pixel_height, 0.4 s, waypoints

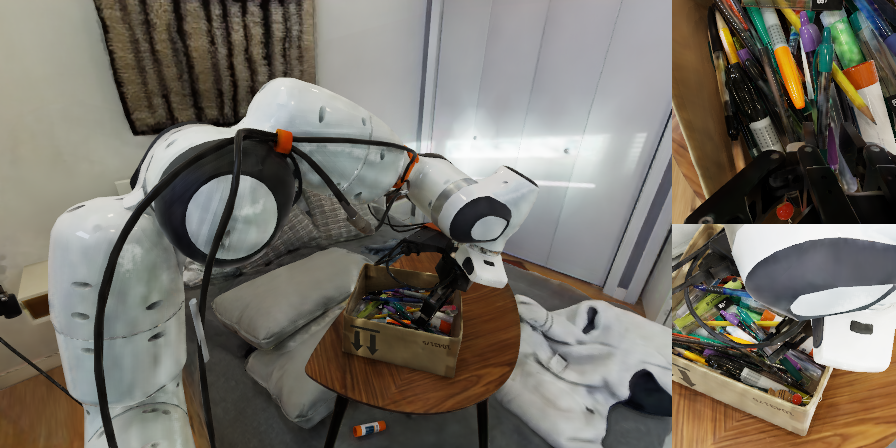R 179 508 548, -36 93 6, 60 19 77, 18. Camera 581, -1 45 89, 100 2 0

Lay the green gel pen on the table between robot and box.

R421323058502499498501
